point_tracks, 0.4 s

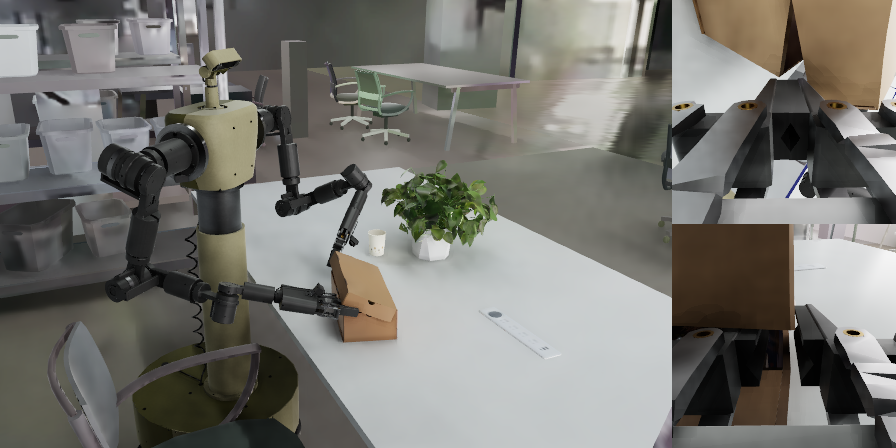R 44 234 1672, 96 19 19, 12 33 -94, 17. L -13 120 1955, -34 74 -58, 17 -56 -81, 0. Camera 895, 0 -94 -34
0: (309.6, 301.9, 1.649)
1: (351.0, 306.2, 1.690)
2: (353.0, 312.5, 1.655)
10: (344.2, 233.6, 2.025)
11: (332.3, 259.9, 1.947)
12: (331.3, 263.1, 1.963)

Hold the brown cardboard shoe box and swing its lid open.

0: (309.7, 302.0, 1.647)
1: (351.7, 307.9, 1.679)
2: (352.7, 311.3, 1.660)
10: (345.0, 229.5, 2.015)
11: (333.3, 256.0, 1.938)
12: (332.2, 259.2, 1.954)
